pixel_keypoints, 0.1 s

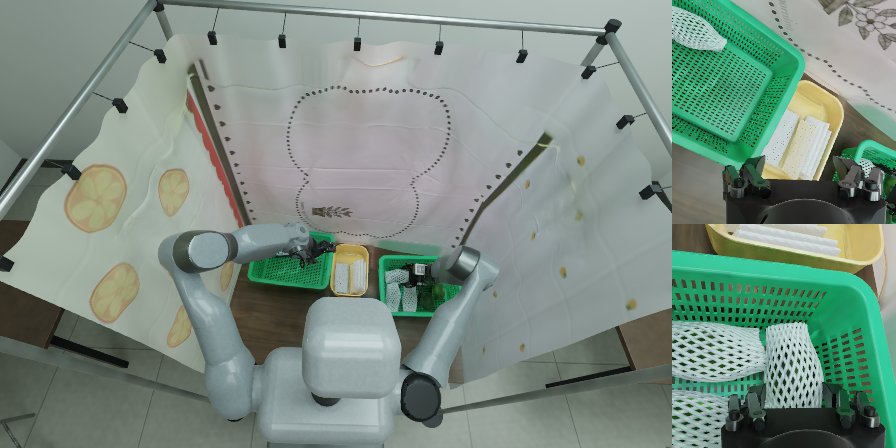R 293 236 1536, -35 23 91, 6 -96 26, 62. L -38 124 1307, 31 26 92, 86 -49 -14, 78. Camera 1468, 2 -52 -85

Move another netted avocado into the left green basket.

R582570482566586485566563483 L482542517503538518480561516
